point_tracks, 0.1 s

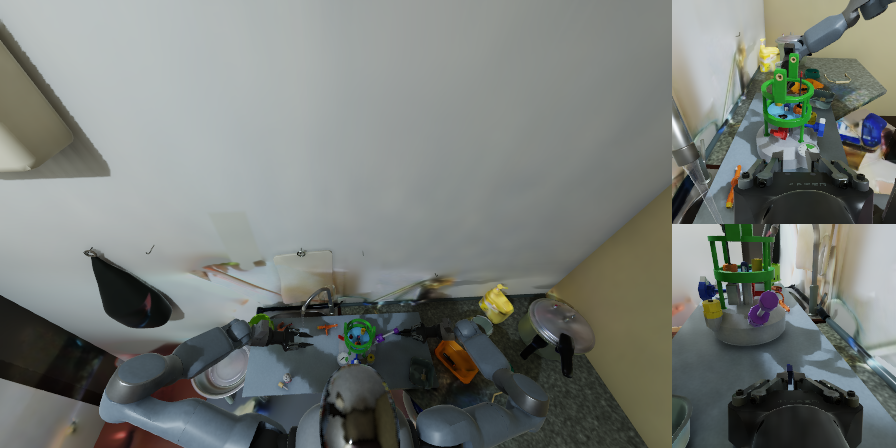R 307 525 1233, -89 21 41, 15 -71 69, 8. L -103 480 1058, 86 28 42, 11 71 -70, 29. Camera 1313, -1 -70 -72
0: (425.8, 332.4, 1.184)
1: (400.0, 336.3, 1.223)
2: (399.9, 330.5, 1.242)
10: (283.2, 337.9, 1.008)
11: (311.2, 346.9, 1.041)
12: (310.7, 334.6, 1.075)

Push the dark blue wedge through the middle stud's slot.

0: (432.5, 328.2, 1.155)
1: (405.7, 329.6, 1.203)
2: (405.9, 325.4, 1.216)
10: (283.2, 337.9, 1.008)
11: (311.2, 347.0, 1.040)
12: (310.6, 334.5, 1.076)
